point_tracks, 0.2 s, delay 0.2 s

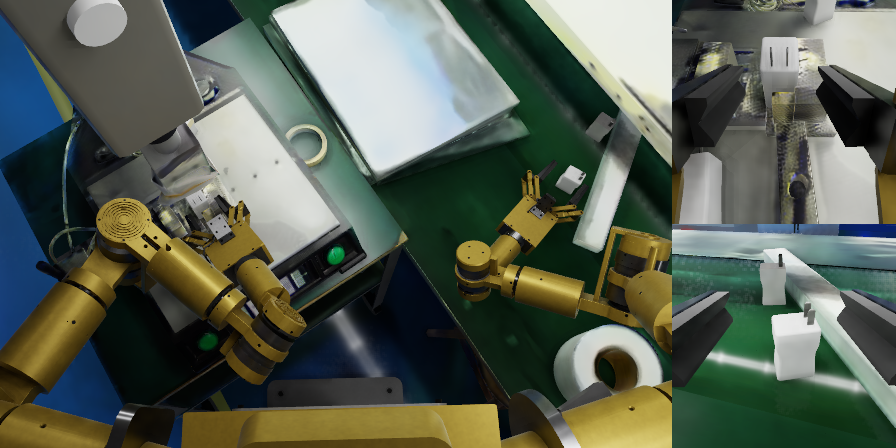R 507 -104 1339, 66 -59 47, 73 64 -21, 70. L -240 -23 1132, -46 -40 79, 81 -55 19, 51. Camera 1337, 0 -32 -95
0: (540.8, 208.5, 1.283)
1: (551.5, 163.7, 1.348)
2: (585.2, 189.7, 1.329)
10: (226.4, 238.9, 1.037)
11: (222.3, 201.2, 1.139)
12: (189.6, 222.0, 1.126)

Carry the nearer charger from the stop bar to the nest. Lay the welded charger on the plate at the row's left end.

0: (545.4, 209.9, 1.315)
1: (550.6, 168.4, 1.392)
2: (584.8, 193.1, 1.373)
10: (218.9, 229.5, 1.063)
11: (214.6, 190.2, 1.161)
12: (181.7, 210.8, 1.148)
